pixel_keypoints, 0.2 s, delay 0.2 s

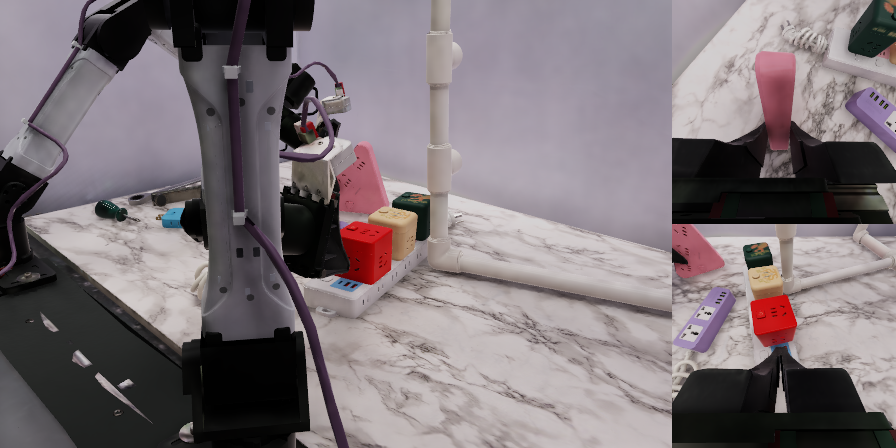R 6 44 750, 67 5 74, 71 24 -66, 0. L 5 -79 1122, 83 56 -4, -25 32 -91, 30. Camera 369, 0 -94 -34

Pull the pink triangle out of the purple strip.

R434557495501556494513563494 L450385501501440513504437488
